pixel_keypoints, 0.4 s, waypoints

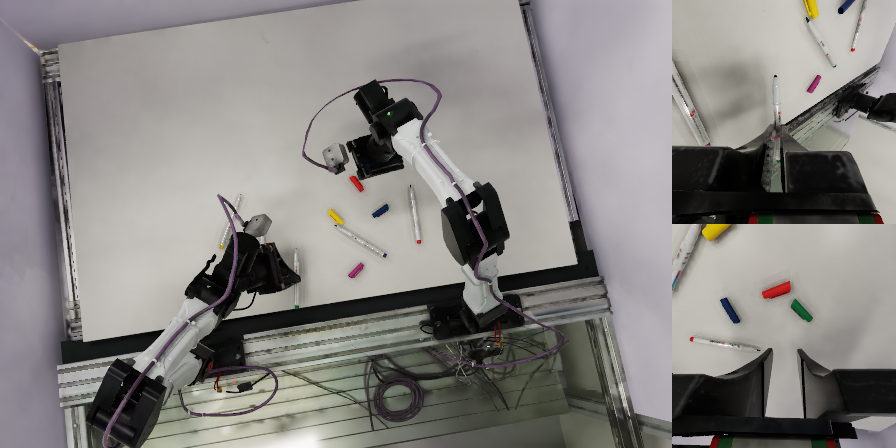R 99 -134 1361, -24 29 93, -34 -92 20, 31. L -92 113 1333, 61 -18 77, 76 -16 -63, 9. Camera 1390, 0 -17 -99

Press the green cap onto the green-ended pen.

R533382511540413517522399513 L418598493466572486460573484
